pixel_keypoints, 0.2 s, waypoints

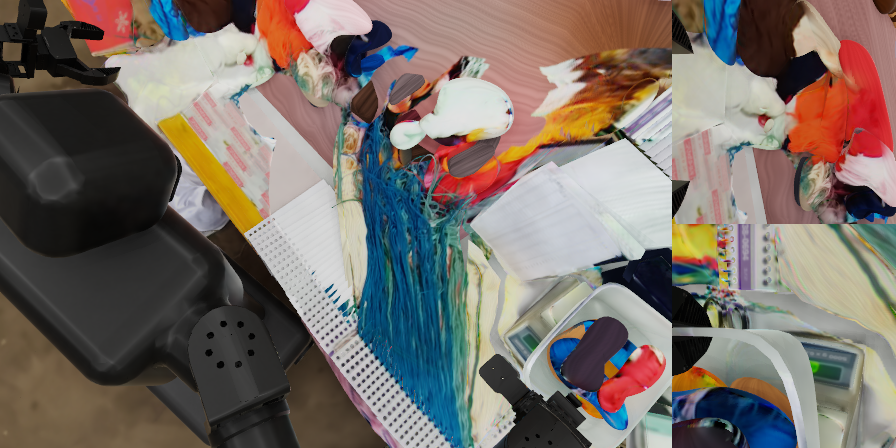R 400 346 847, 44 26 86, 67 -74 -12, 3. L -474 -369 1011, 70 -22 68, 46 86 -20, 94. Camera 1116, 0 -25 -97

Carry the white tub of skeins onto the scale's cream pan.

R721761542718762536725752537
